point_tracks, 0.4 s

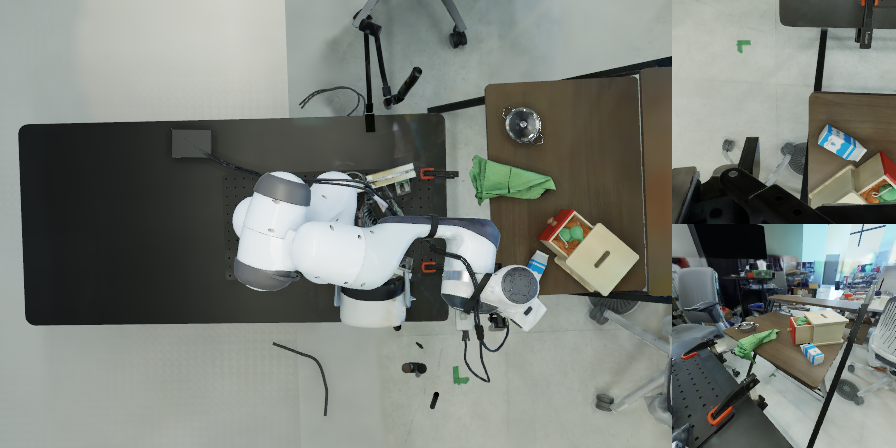R 359 174 1574, 6 18 98, -4 -98 18, 89. Camera 1991, 0 3 -100
0: (499.3, 294.7, 1.457)
1: (492.2, 322.3, 1.565)
2: (488.5, 275.4, 1.584)

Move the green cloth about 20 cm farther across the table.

0: (502.2, 280.3, 1.490)
1: (494.7, 307.1, 1.599)
2: (492.0, 261.3, 1.617)
